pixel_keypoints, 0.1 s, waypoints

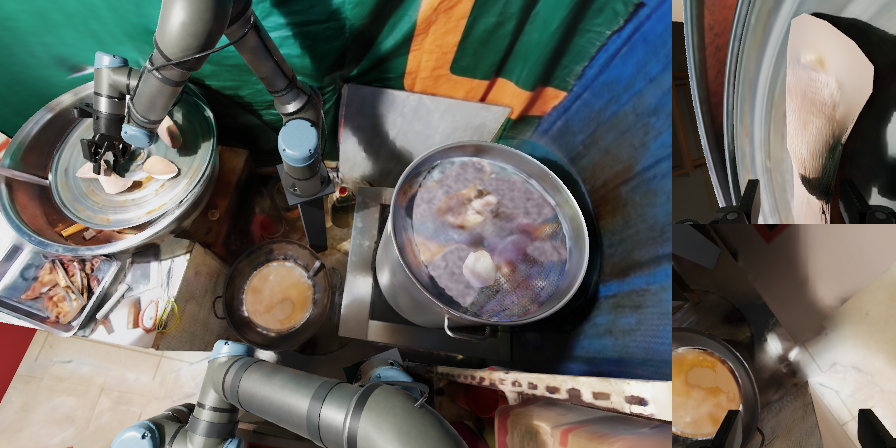R -315 461 805, 1 36 93, -71 66 -25, 76. L -685 -160 986, -29 89 35, 33 -25 91, 56. Camera 1749, 0 -36 -93

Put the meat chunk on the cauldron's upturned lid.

R351797499386760498357805500 L272354486288408504262418502
